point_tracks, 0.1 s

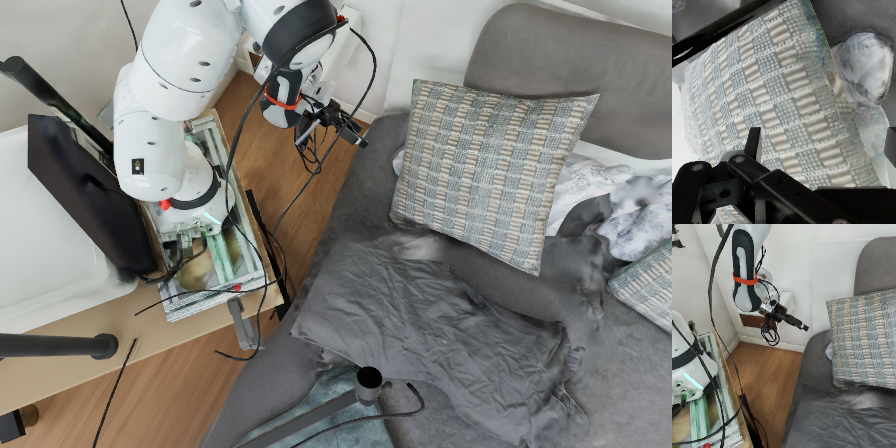R 79 -245 1098, 77 42 47, -13 -63 77, 88. Camera 1215, 0 -31 -95
0: (330.9, 114.9, 1.041)
1: (367.4, 147.2, 1.057)
2: (360.3, 129.8, 1.139)

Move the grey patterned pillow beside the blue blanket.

0: (329.6, 114.4, 1.091)
1: (366.4, 142.9, 1.097)
2: (361.0, 126.9, 1.181)
